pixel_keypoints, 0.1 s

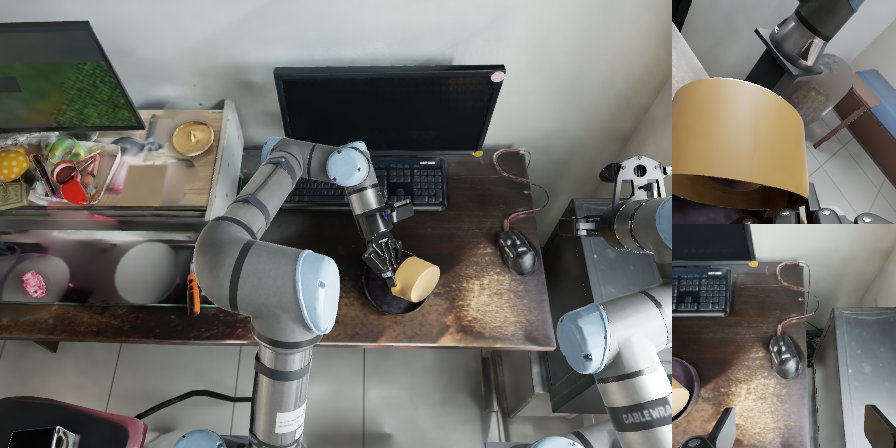R 445 3 964, 6 1 100, 100 -1 -6, 88. L 129 130 1265, 31 95 1, -62 21 -76, 8. Camera 1292, -5 -50 -87

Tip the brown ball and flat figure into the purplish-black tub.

L534511523551584508557581502
